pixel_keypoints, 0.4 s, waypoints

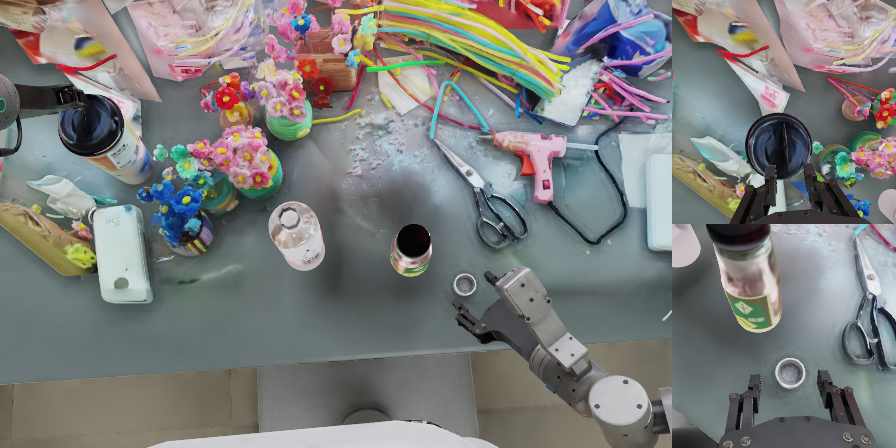R 197 97 854, -44 -43 79, 78 -62 9, 54. L -327 -144 730, 6 -16 98, 98 -17 -9, 26. Camera 912, -6 -22 -97

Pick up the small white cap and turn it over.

R684663542611615538647571537 L170316500249316500209328501
